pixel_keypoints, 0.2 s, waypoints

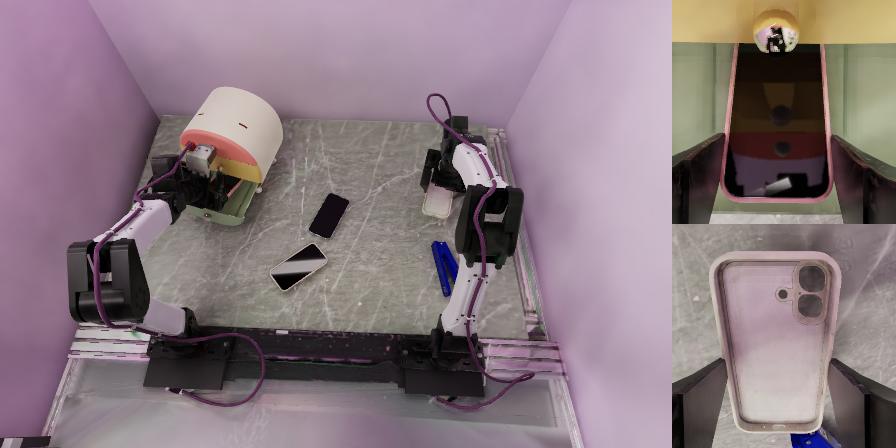R 297 -96 1080, 12 16 98, 96 23 -15, 75. L -336 -85 1030, 24 -33 91, 95 27 -15, 75. Camera 974, 1 -47 -88

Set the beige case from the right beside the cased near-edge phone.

R602437464575454460602450479 L350467490389454493364443489
